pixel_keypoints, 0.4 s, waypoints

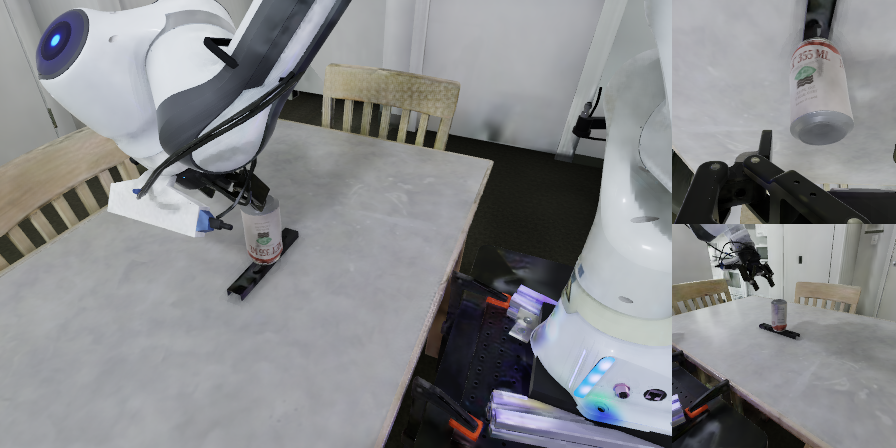R -154 -37 697, 24 36 90, -91 -24 34, 88. Camera 558, 0 -81 -59

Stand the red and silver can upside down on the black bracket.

done
